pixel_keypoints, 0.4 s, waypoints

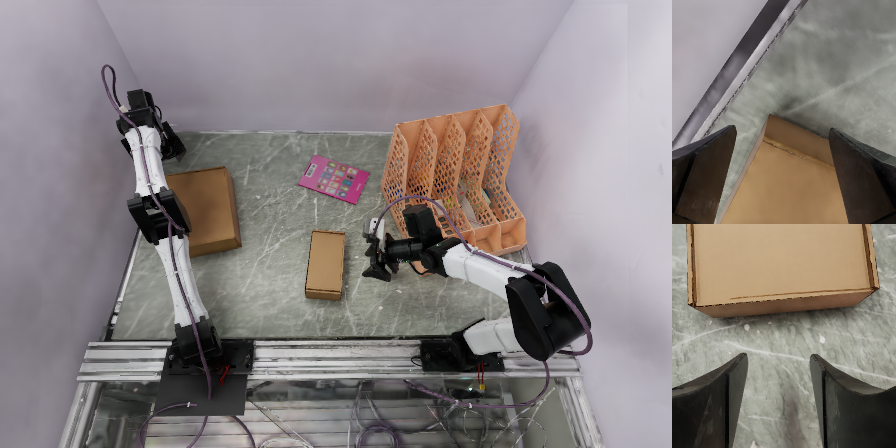R 81 102 960, -85 16 50, 15 -84 53, 56. L -513 -179 1089, -36 13 93, 77 -52 37, 83. Camera 943, 4 -52 -85

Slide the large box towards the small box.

R574550501529581498532538503 L334408529354412527319438525
